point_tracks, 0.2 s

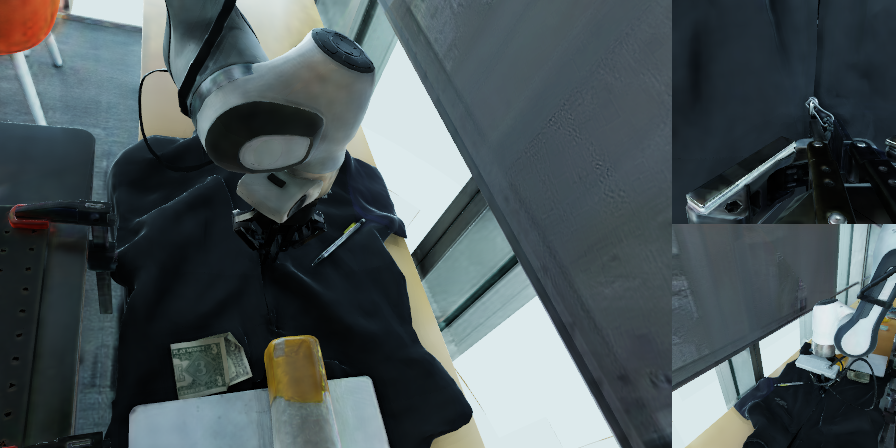R -100 44 686, -31 61 73, 92 1 39, 11. Camera 589, 32 -61 -72
0: (288.1, 202.0, 0.599)
1: (258.6, 253.8, 0.680)
2: (279.0, 253.6, 0.692)

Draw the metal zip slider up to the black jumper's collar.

0: (285.6, 179.9, 0.618)
1: (259.8, 232.9, 0.701)
2: (272.5, 233.1, 0.709)
